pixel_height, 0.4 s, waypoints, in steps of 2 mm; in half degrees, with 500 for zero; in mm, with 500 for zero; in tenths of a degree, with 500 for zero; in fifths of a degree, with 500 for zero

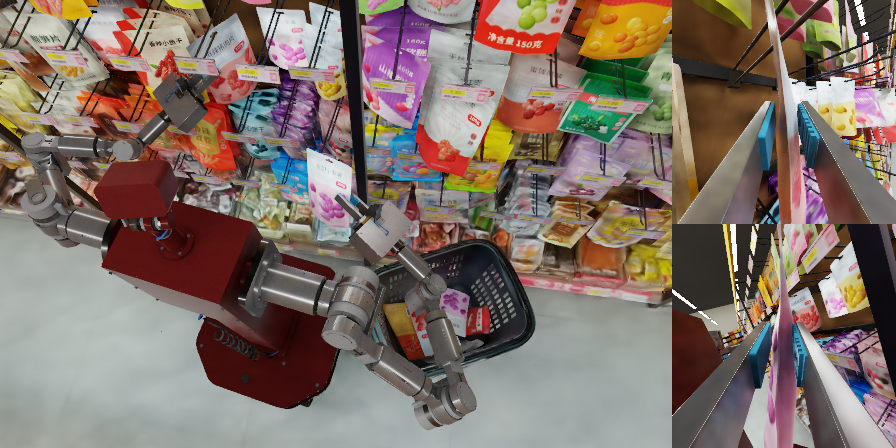R -69 1004 504, -70 -27 66, 56 38 74, 18. L -413 953 866, 77 -34 54, 59 4 -81, 19. Base. Head 19 26. Camera 2044, -8 92 39, 100 9 0

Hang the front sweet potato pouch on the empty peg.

R344196520500500500485 L213068546501496499487 B500500500 E500501
